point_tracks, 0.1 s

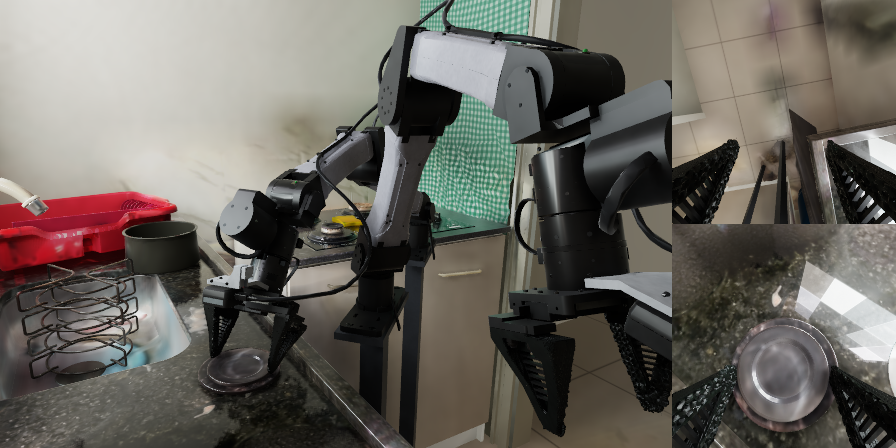R -129 185 629, -23 92 -33, -92 -9 39, 94. L 201 136 339, 9 99 -8, -96 6 -28, 93. Camera 348, 0 -97 -23
0: (267.5, 274.2, 0.668)
1: (279.0, 364.7, 0.607)
2: (210.9, 348.2, 0.651)
10: (581.7, 245.8, 0.349)
11: (540.7, 418.4, 0.323)
12: (660.0, 392.1, 0.355)

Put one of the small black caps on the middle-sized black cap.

0: (263.9, 256.7, 0.659)
1: (272.1, 346.2, 0.592)
2: (202.5, 329.6, 0.636)
10: (581.5, 245.5, 0.349)
11: (540.0, 418.0, 0.323)
12: (660.0, 391.6, 0.355)
